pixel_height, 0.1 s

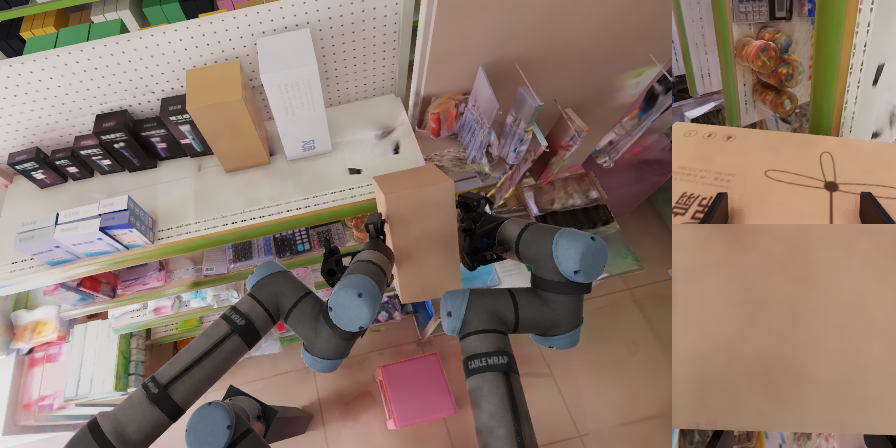R 195 783 380, -41 72 56, -15 -65 74, 88. L 41 787 348, 22 71 67, -15 -65 75, 88. Camera 868, -8 89 44, 100 9 0

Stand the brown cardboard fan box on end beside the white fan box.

R450214107499498500500 L385229106501501499500
